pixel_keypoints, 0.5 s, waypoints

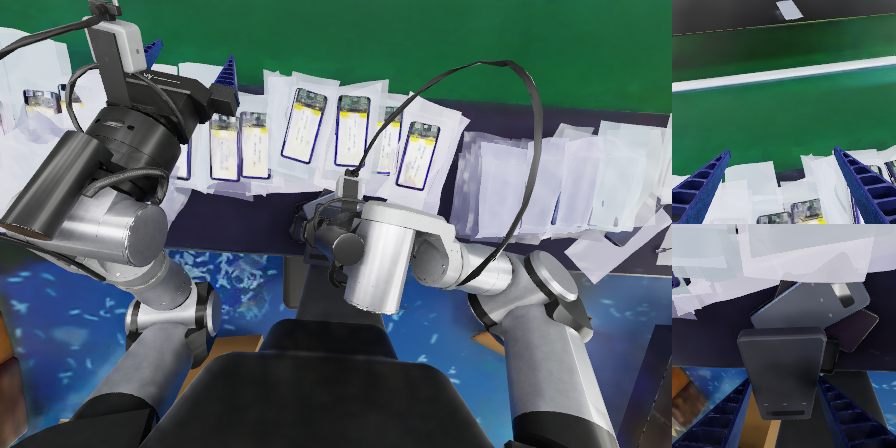R -21 16 614, -26 -13 96, 95 16 28, 64. L -203 -246 419, 18 -90 39, 98 20 3, 103. Camera 716, -1 23 -97

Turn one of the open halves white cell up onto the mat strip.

R507525488473505490506513488 L325341500400260499324235506
